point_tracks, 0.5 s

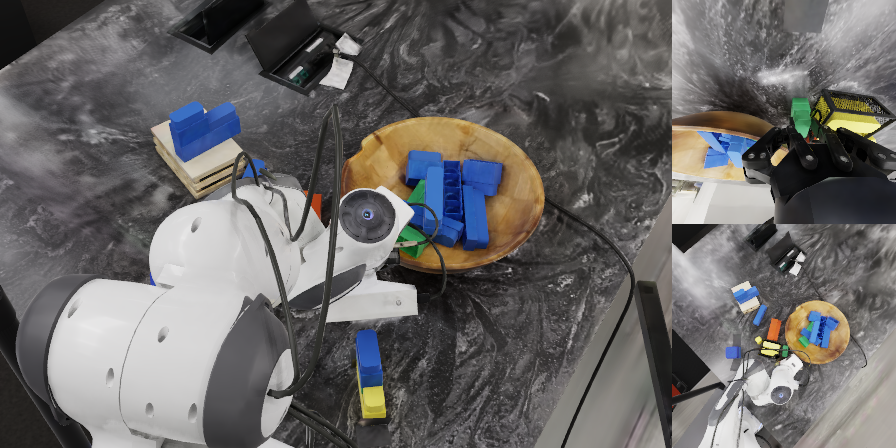R 27 73 1255, -3 25 97, -100 6 -4, 35. Camera 1070, 0 -64 -77
0: (356.6, 253.2, 1.139)
1: (369.6, 267.8, 1.256)
2: (335.8, 269.9, 1.254)

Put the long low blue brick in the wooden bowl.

0: (343.2, 223.2, 1.101)
1: (363.1, 246.0, 1.217)
2: (319.0, 247.1, 1.215)
